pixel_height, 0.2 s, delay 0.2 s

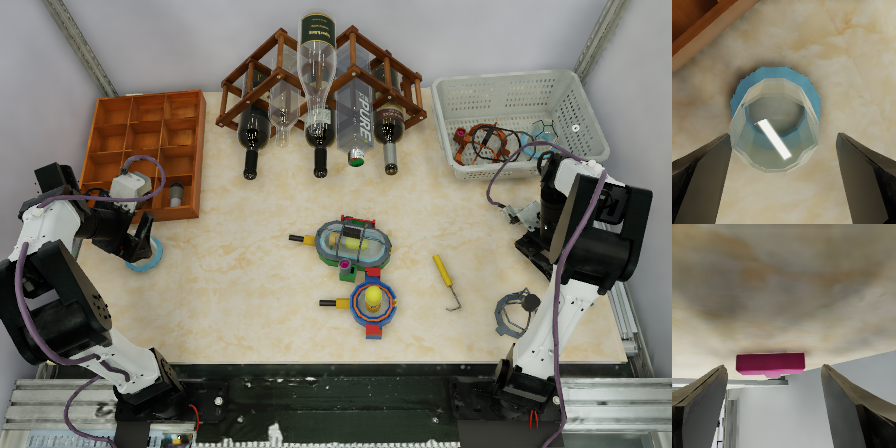R 434 941 395, 23 92 -32, 85 -2 53, 68. L -451 889 458, 26 87 41, 87 -2 -50, 77. Camera 957, -3 87 48, 100 4 0

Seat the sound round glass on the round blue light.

R575268051500500500500 L133239068502498500501
